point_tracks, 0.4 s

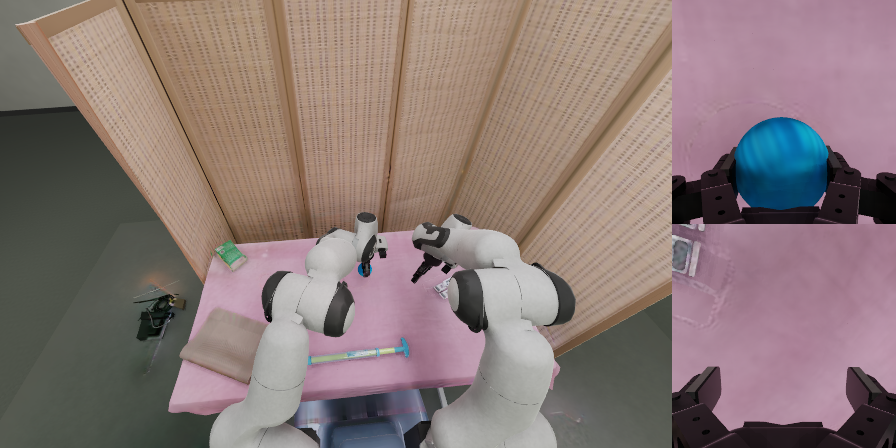R 352 220 1157, -27 72 64, -68 32 -66, 85. L 128 201 1218, 6 69 72, 7 72 -69, 51. Camera 1115, -3 -68 -73
0: (433.0, 257.7, 1.081)
1: (424.8, 270.6, 1.191)
2: (412.9, 281.7, 1.122)
10: (365.3, 252.5, 1.132)
11: (365.8, 275.8, 1.194)
12: (363.6, 262.6, 1.243)

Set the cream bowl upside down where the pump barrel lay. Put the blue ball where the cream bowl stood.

0: (459.7, 253.3, 1.096)
1: (446.4, 262.7, 1.215)
2: (453.2, 282.1, 1.137)
10: (385.0, 262.6, 1.128)
11: (382.9, 281.2, 1.205)
12: (381.5, 275.3, 1.226)
